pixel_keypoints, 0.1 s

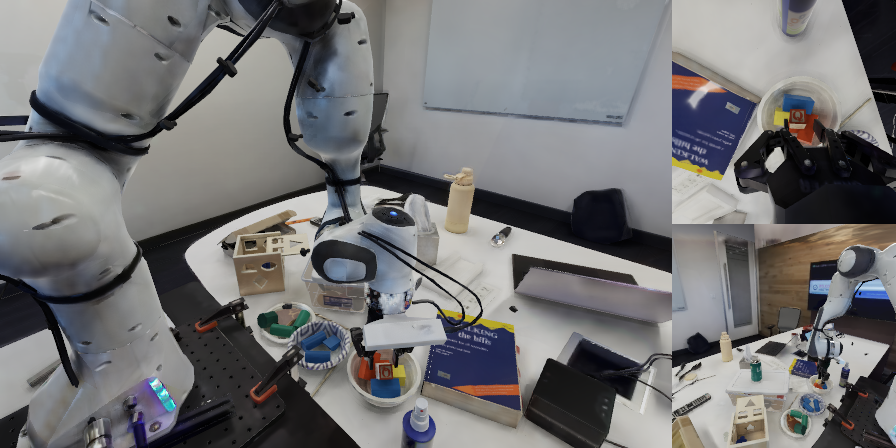R 99 291 686, 2 89 45, -100 6 -7, 48. Camera 646, -2 -89 -45

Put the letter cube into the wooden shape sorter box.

R550652513564712512531718511
